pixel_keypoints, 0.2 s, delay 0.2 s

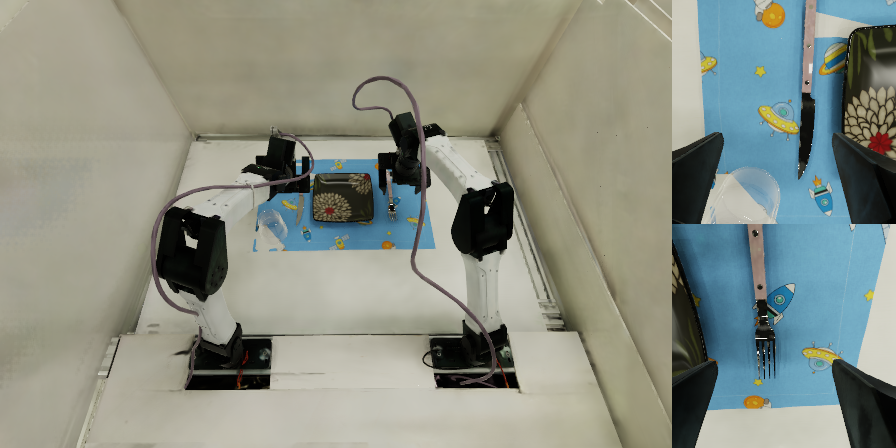R 197 -107 943, 2 22 98, 100 -1 -2, 93. L -147 -119 924, -2 -24 97, 100 0 2, 94. Camera 853, 0 -50 -86

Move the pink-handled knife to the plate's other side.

R574420473544440477585441478 L446448500472440500431440501
